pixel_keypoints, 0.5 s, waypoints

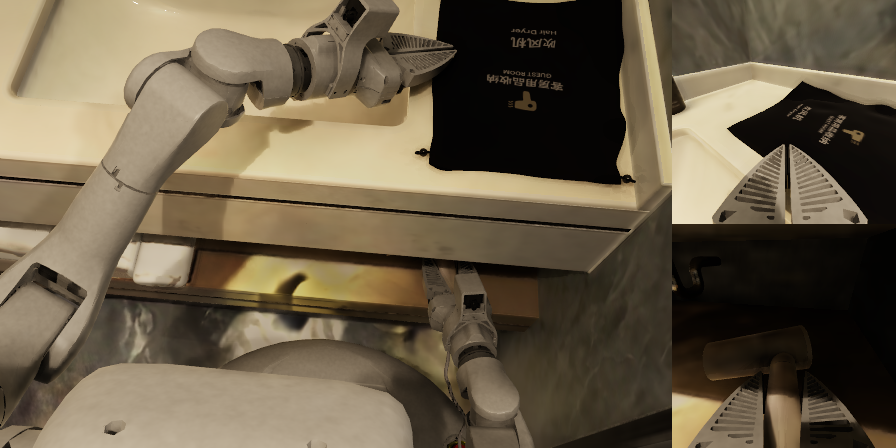R 198 61 1134, -7 -61 79, 100 -7 4, 50. L 146 -228 823, 79 -23 57, 49 78 -38, 2. Camera 1111, 0 -43 -90

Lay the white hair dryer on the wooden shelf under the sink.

R616604525594541525609539524 L542261502611257504604245502
